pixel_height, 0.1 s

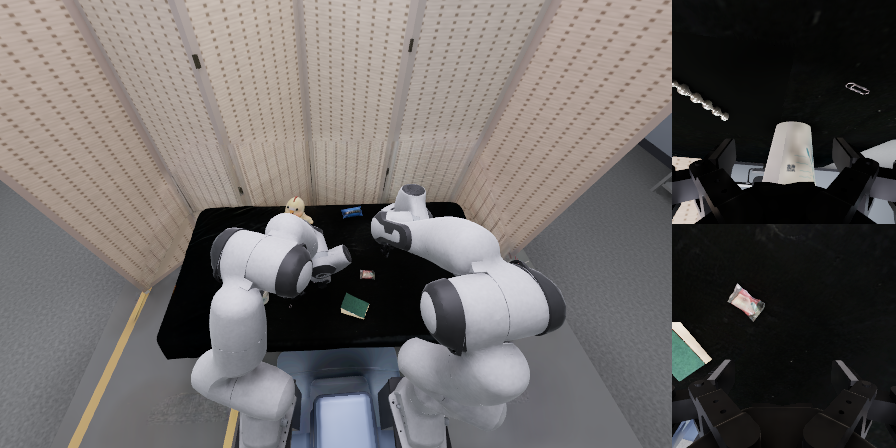R 240 899 602, 0 100 0, 84 0 54, 85. L -203 1048 514, -77 64 -9, 17 7 -98, 85. Camera 1109, 1 78 63, 100 -1 0

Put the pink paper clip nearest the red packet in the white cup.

R395250210500500500499 L292283071505491475499
